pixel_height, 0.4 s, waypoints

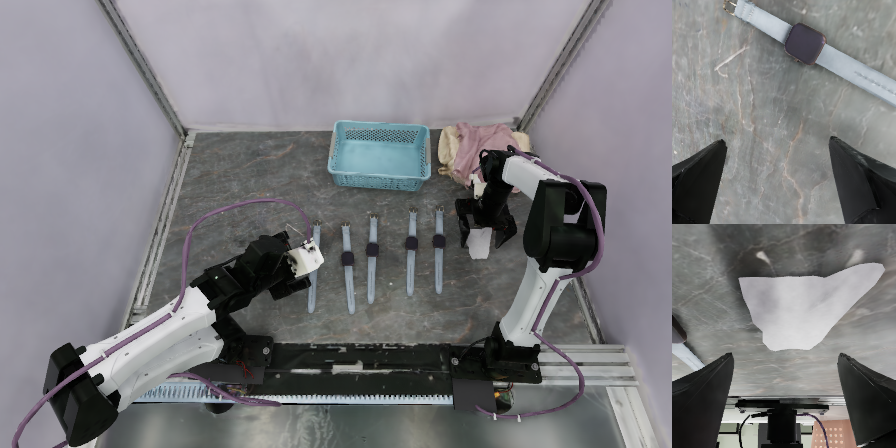R 367 834 420, -2 99 -15, 100 0 -7, 86. L -153 777 336, 36 71 61, 41 46 -78, 86. Camera 869, -3 87 50, 100 3 0

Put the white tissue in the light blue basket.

R483239040498507500501 L284263092500500500501
